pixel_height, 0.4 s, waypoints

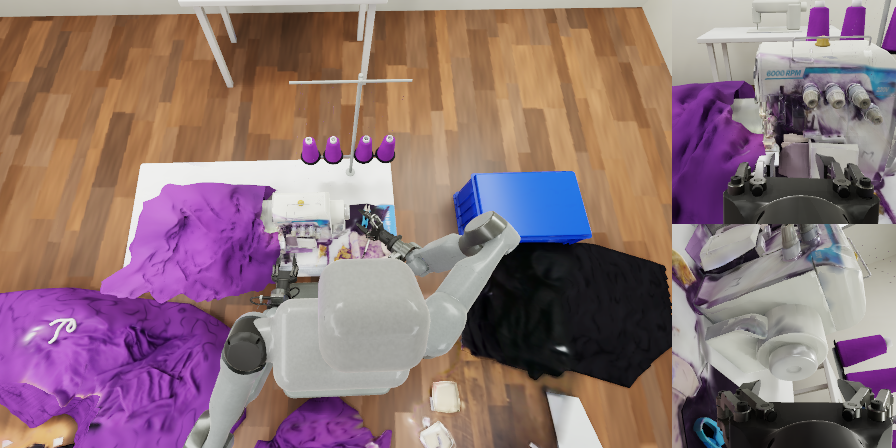R 104 1284 448, -72 22 66, 4 -93 36, 88. L -174 1256 282, 2 43 90, 100 0 -2, 49. Camera 1403, 1 95 31, 100 -1 0

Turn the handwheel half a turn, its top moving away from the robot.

R357217116513487498501 L288256147500500500501
